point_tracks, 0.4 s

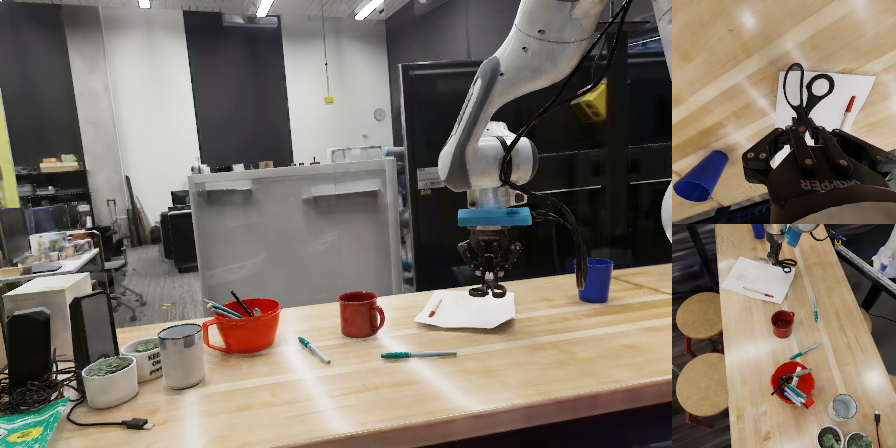R 342 128 954, 7 99 13, -94 2 34, 19. Camera 354, -7 -99 -12
0: (488.3, 228.4, 0.938)
1: (498.9, 281.8, 0.947)
2: (480.3, 281.4, 0.961)

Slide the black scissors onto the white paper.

0: (485.6, 244.0, 1.030)
1: (491.6, 292.6, 1.040)
2: (482.9, 292.3, 1.048)
